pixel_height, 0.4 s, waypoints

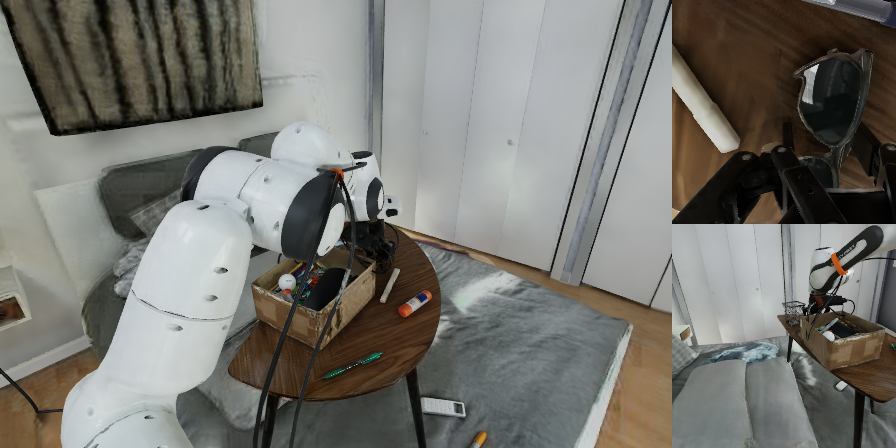R 94 577 882, 14 98 13, -70 0 72, 47. Camera 590, -2 45 89, 100 5 0

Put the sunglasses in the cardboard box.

R376262012501500499460
